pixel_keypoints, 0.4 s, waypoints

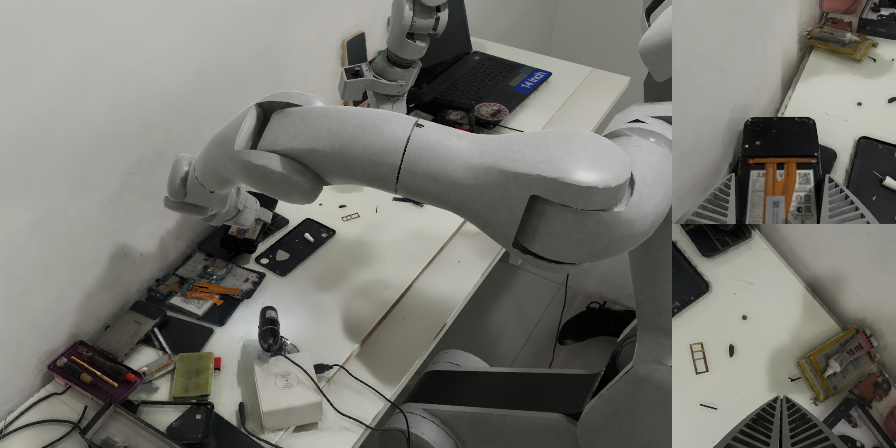R 57 -153 1472, -24 60 76, -19 -80 57, 0. L -167 -18 1393, 13 12 98, 96 21 -16, 66. Camera 926, -1 -78 -63

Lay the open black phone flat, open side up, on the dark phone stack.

R545325500529394500527383500 L392474513430499510392489511
